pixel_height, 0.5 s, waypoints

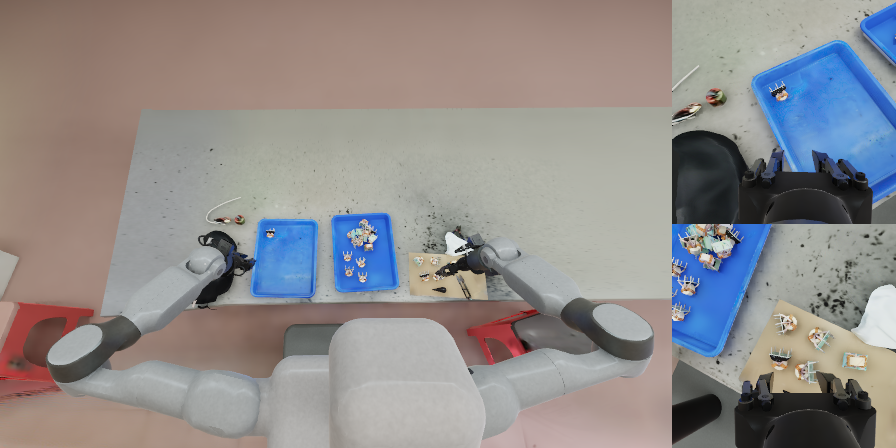R 403 1234 350, -27 96 10, 88 21 43, 58. L -308 1199 384, 20 90 38, 88 0 -47, 39. Camera 1336, 0 92 40, 100 0 0

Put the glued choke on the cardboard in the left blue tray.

R429273075506512476496 L250259137500500500501
